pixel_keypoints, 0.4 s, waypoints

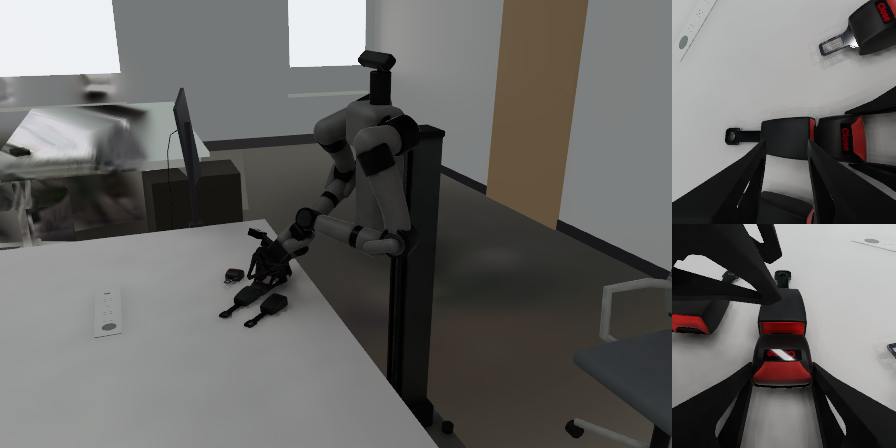R -227 188 1828, -42 67 -62, -89 -16 43, 50. L -243 154 1754, -68 69 26, 43 8 90, 36. Base. Camera 821, 0 -94 -34

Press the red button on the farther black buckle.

R447549502436592504421587500 L446540505425580504417581509
